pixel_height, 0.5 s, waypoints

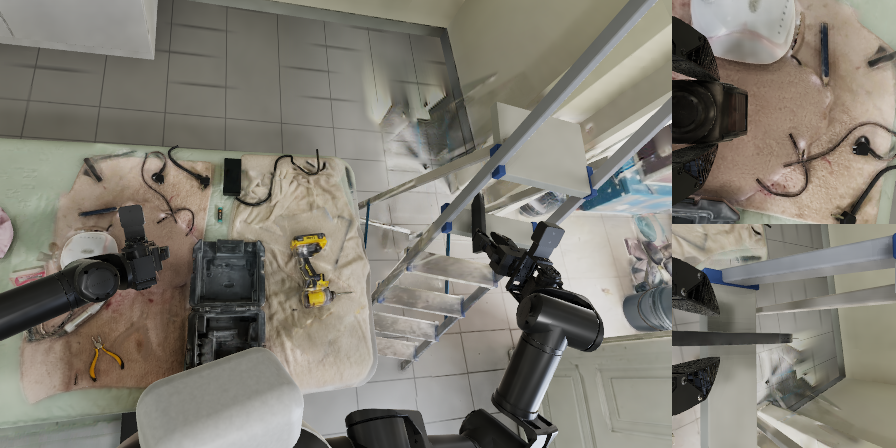R 644 859 355, 7 67 74, 99 0 -10, 39. L -199 1130 311, -13 91 39, 96 1 28, 57. Camera 1239, 25 90 36, 96 -27 0

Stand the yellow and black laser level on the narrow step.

R473254419500457494511 L185253207516547494460
